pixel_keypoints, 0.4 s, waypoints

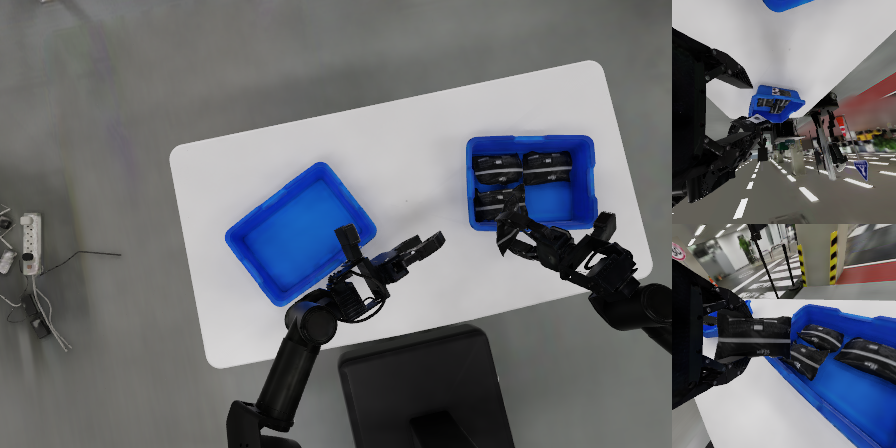R 381 11 1073, -56 -31 77, 39 72 58, 65. L 214 29 1043, 78 -47 40, 39 -12 -91, 82. Camera 1233, 0 -7 -100

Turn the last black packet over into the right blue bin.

R717516492675475518681512497 L564559488614514508583518495
